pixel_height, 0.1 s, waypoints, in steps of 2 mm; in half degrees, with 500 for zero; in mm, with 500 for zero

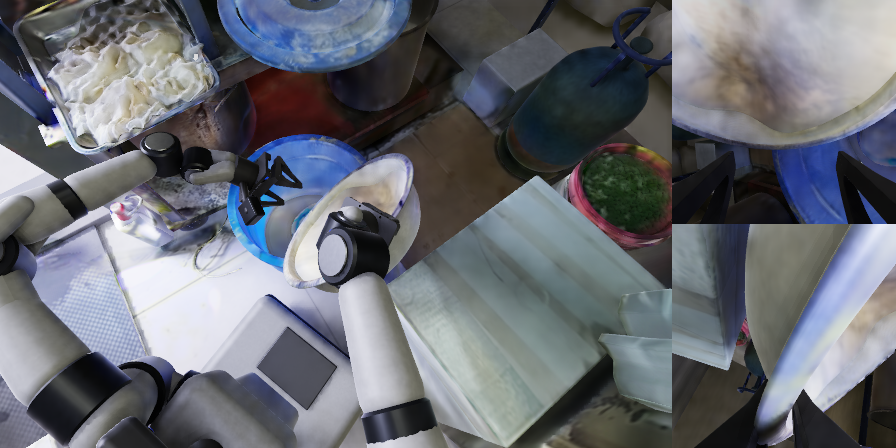R 91 575 187, 55 80 25, -74 32 60, 13. L -103 675 301, 74 67 -9, -66 69 -29, 65. Camera 1324, 0 95 32, 100 0 0

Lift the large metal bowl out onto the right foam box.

R400217377499509499487 L286198310499495486499
